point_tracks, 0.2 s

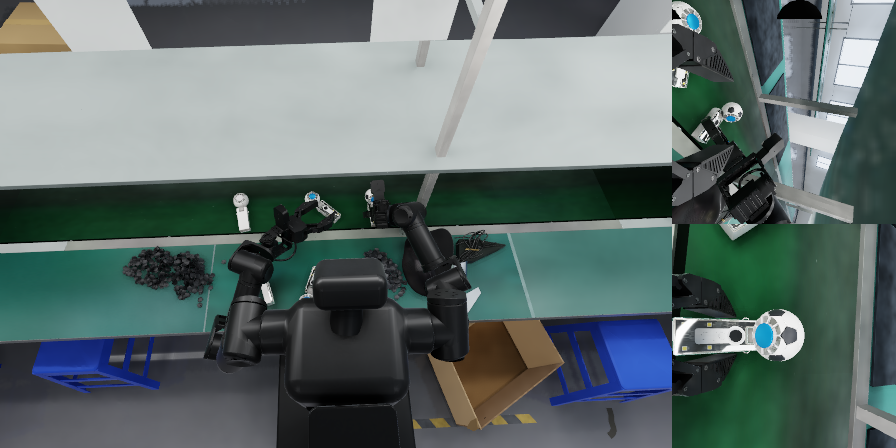R 163 -45 1457, -6 -3 100, 99 -12 5, 49. L -36 -55 1239, 70 -50 51, 72 49 -49, 83. Camera 1290, -1 -46 -89
0: (379.8, 213.3, 1.337)
1: (366.5, 214.4, 1.455)
2: (382.6, 212.4, 1.459)
10: (300.9, 225.5, 1.177)
11: (336.3, 215.5, 1.213)
12: (316.1, 202.0, 1.264)

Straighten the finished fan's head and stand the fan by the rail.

0: (379.5, 207.5, 1.292)
1: (370.9, 207.3, 1.411)
2: (377.0, 206.3, 1.412)
10: (300.9, 225.6, 1.177)
11: (336.1, 215.5, 1.214)
12: (316.2, 202.1, 1.264)
